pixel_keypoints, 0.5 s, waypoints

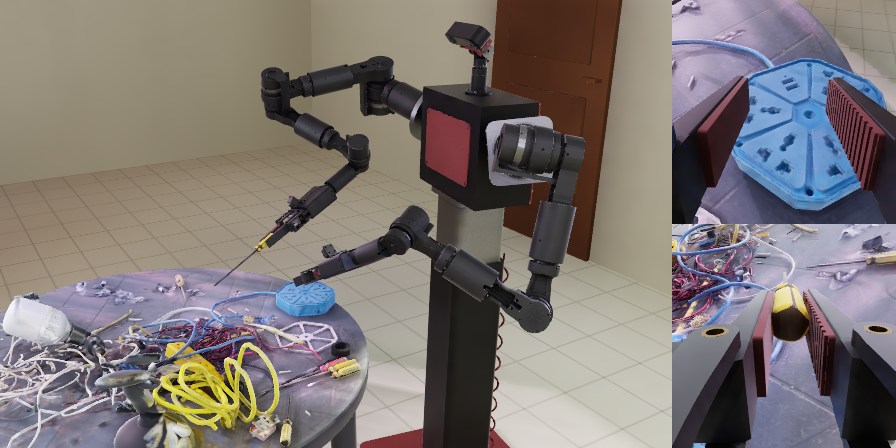R -179 44 1957, -69 61 -40, -53 -4 85, 17. L -72 135 1822, -56 27 79, 76 -22 61, 48. Camera 841, 0 -94 -34

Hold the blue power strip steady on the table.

R441514534416552528410549518 L498565500483576501460587499
